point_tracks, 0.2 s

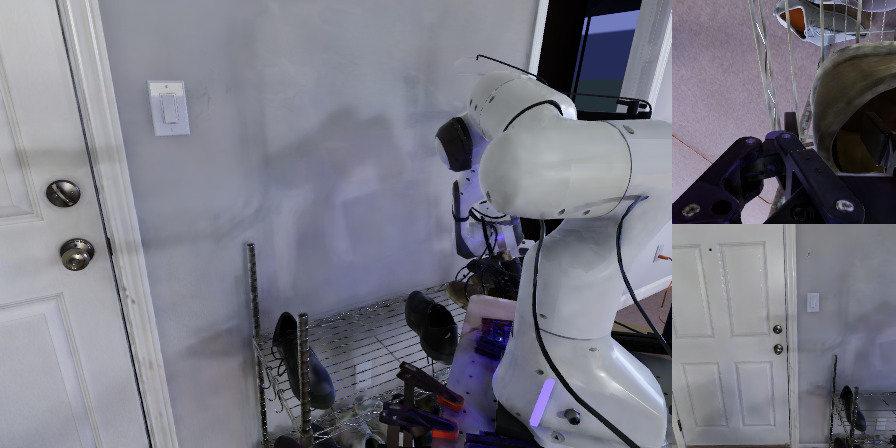R 554 252 1186, 32 93 18, -32 -7 94, 50. Camera 471, 0 -94 -34
0: (507.7, 270.8, 1.165)
1: (526.1, 309.6, 1.153)
2: (508.8, 303.5, 1.219)

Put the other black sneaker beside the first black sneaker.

0: (505.0, 255.3, 1.145)
1: (524.1, 294.0, 1.137)
2: (504.8, 289.1, 1.200)
